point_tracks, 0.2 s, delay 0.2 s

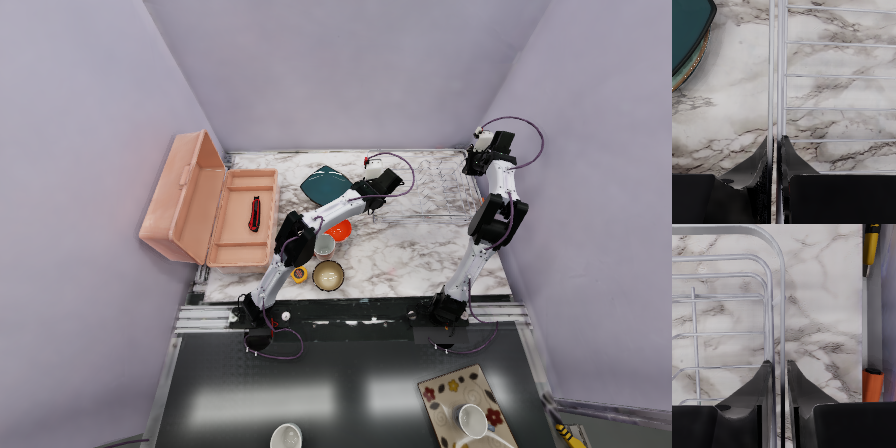R 520 -218 1055, -3 -28 96, 100 -2 2, 10. L 135 -106 997, 6 -34 94, 99 -8 -9, 7. Camera 950, 0 -49 -87
0: (482.6, 172.4, 0.940)
1: (462.2, 169.6, 1.054)
2: (469.5, 169.5, 1.055)
10: (374.2, 204.7, 0.884)
11: (375.2, 195.8, 0.996)
12: (368.1, 196.4, 0.998)

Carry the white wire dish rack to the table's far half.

0: (480.8, 172.8, 0.968)
1: (462.8, 171.3, 1.085)
2: (468.2, 171.4, 1.085)
10: (373.9, 199.6, 0.921)
11: (375.5, 193.2, 1.034)
12: (370.3, 193.4, 1.036)
